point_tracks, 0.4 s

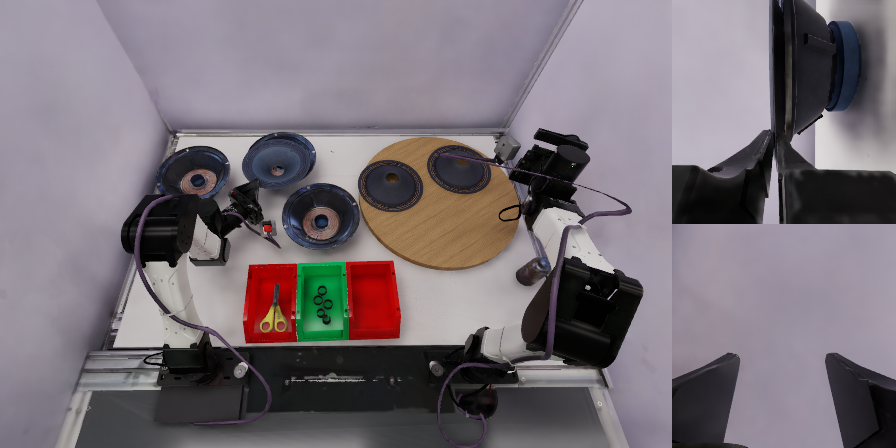R 518 -166 780, 37 -65 66, 12 -67 -73, 70. L -223 -110 952, 65 -62 44, -3 56 83, 2. Camera 856, 0 -51 -86
0: (564.1, 182.0, 0.701)
1: (548.6, 167.8, 0.813)
2: (572.3, 135.5, 0.747)
10: (223.0, 210.8, 0.899)
11: (257.6, 187.7, 0.962)
12: (256.2, 182.6, 0.943)

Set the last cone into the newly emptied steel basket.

0: (564.0, 182.1, 0.701)
1: (548.6, 167.8, 0.813)
2: (572.5, 135.4, 0.747)
10: (222.0, 208.8, 0.892)
11: (256.9, 185.5, 0.953)
12: (255.6, 180.8, 0.936)
